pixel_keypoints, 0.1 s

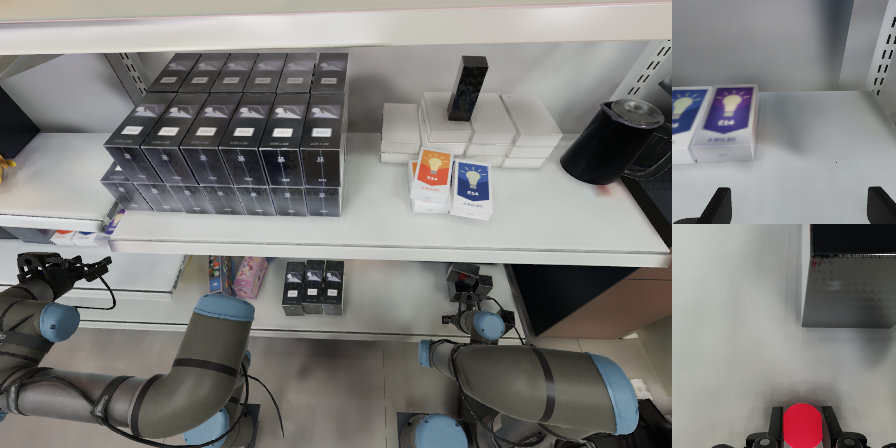R 445 357 1180, 5 22 97, 100 2 -5, 28. L -700 101 912, 7 -35 93, 100 2 -7, 88. Camera 1187, -3 -61 -80

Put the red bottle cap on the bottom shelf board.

R628645500614641500620641500
